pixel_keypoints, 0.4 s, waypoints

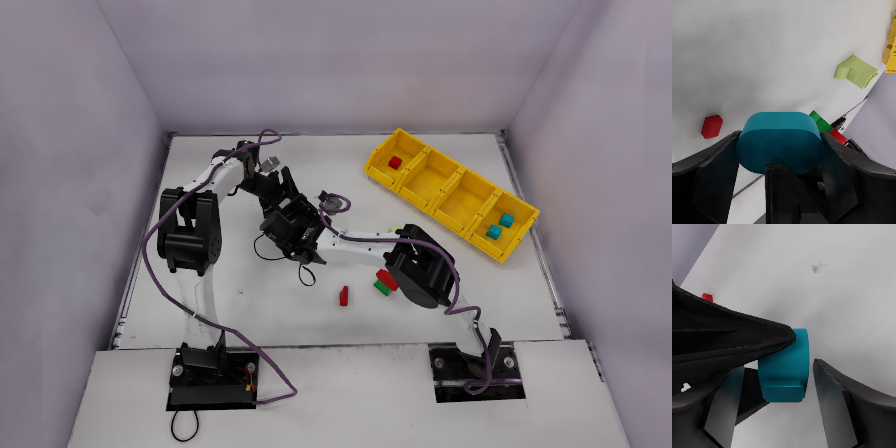R -104 -30 995, 7 -57 82, 69 62 37, 54. L -111 -37 1006, 66 30 69, 71 -55 -44, 63. Camera 931, 1 -51 -86

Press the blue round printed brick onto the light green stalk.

R454524499453472501470495498 L425456500465473509455486491
